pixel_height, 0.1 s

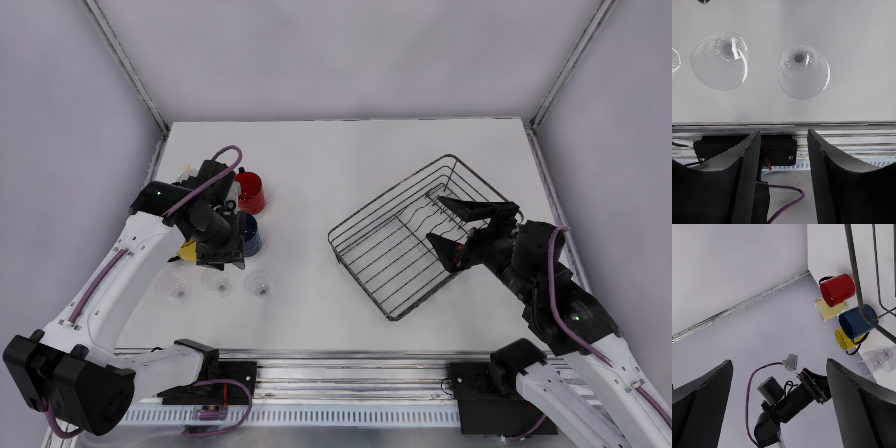R 172 575 344, -40 31 86, -14 91 -39, 75. L -226 678 310, 4 97 24, 100 -4 2, 36. Camera 858, -2 86 50, 100 3 0

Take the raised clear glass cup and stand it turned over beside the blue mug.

R441219282500500500501 L233256189506500498499
